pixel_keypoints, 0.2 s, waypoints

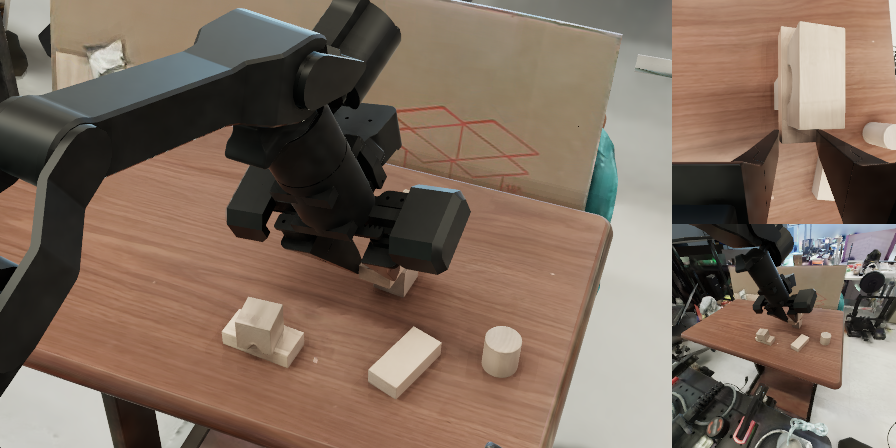R 29 34 814, 34 56 76, 86 15 -49, 28. Camera 615, 0 -75 -66

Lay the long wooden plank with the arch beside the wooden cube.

R486431499513556499560568502
